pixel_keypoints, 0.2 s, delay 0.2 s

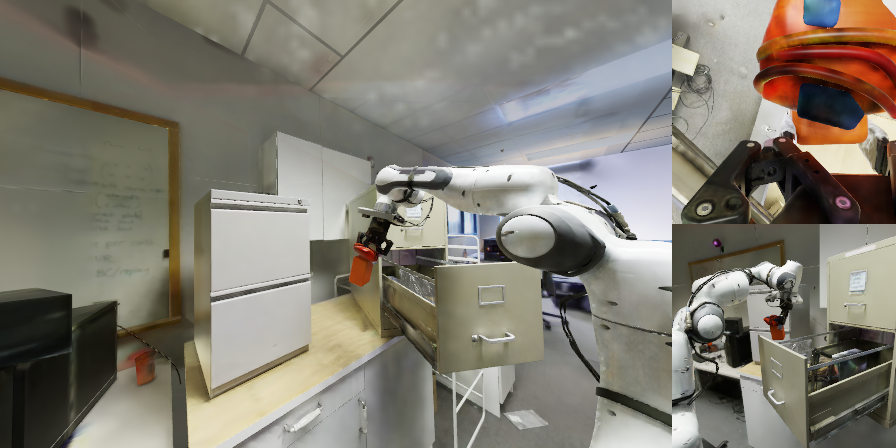R 117 135 739, -36 92 -13, -78 -23 58, 58. Camera 545, -3 -100 2

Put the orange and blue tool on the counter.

R528528492522577510514571483
